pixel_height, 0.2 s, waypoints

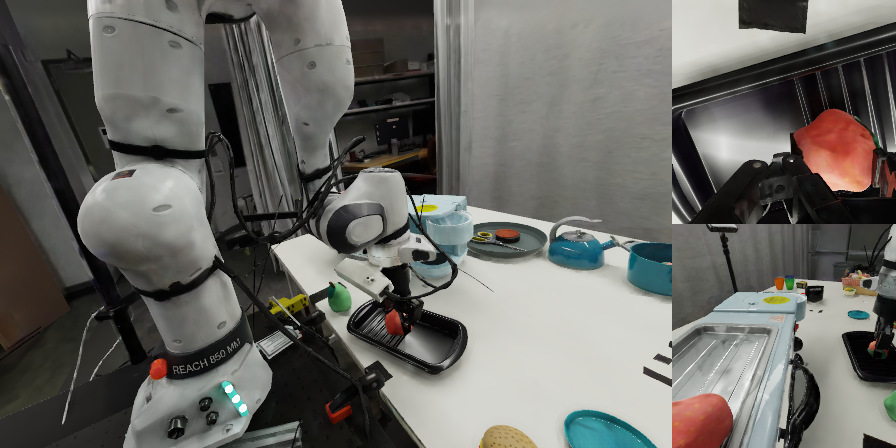R 65 429 496, 0 100 0, -54 0 84, 45. Camera 466, -6 33 94, 99 17 0

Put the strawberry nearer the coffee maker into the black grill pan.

R403327023500496500460
